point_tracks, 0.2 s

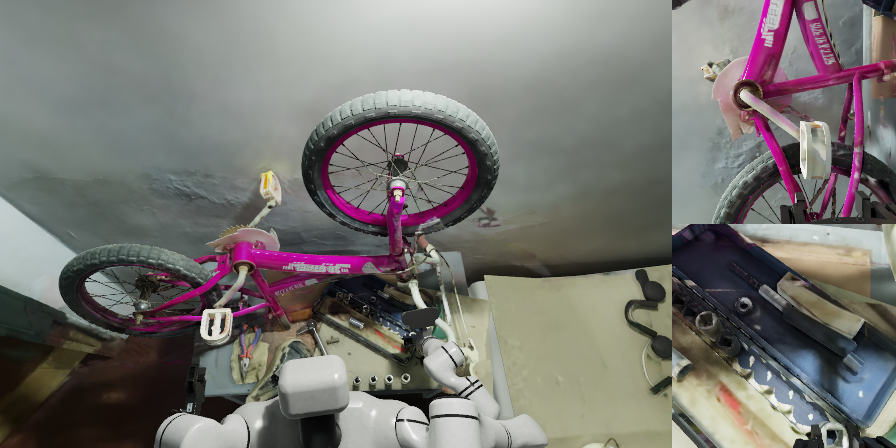R 233 338 1338, -6 10 99, 98 -20 8, 25. L -324 340 1047, -6 -75 66, 3 66 75, 50. Camera 1398, -1 -45 -89
0: (423.6, 342.8, 1.219)
1: (406.2, 337.9, 1.336)
2: (420.6, 334.6, 1.340)
10: (190.7, 421.5, 0.968)
11: (202.3, 374.5, 1.074)
12: (194.6, 362.1, 1.021)

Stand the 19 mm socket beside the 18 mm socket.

0: (424.1, 342.4, 1.213)
1: (410.5, 336.6, 1.331)
2: (417.0, 335.2, 1.333)
10: (190.7, 421.5, 0.968)
11: (202.4, 374.5, 1.074)
12: (194.6, 362.1, 1.021)
